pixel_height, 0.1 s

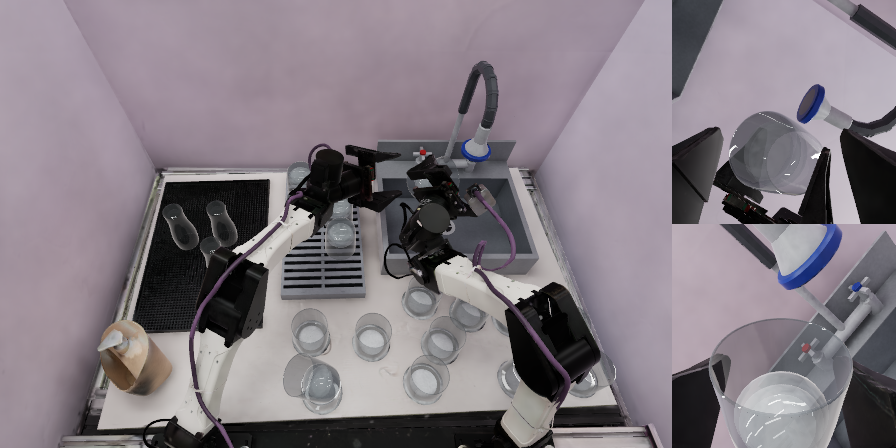R 236 649 586, 54 -13 83, 62 72 -30, 76. L 140 693 623, 79 22 57, -10 -87 48, 85. Camera 934, 1 82 57, 100 -1 0

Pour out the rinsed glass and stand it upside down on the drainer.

R442179275509505524458 L394174241500500500501
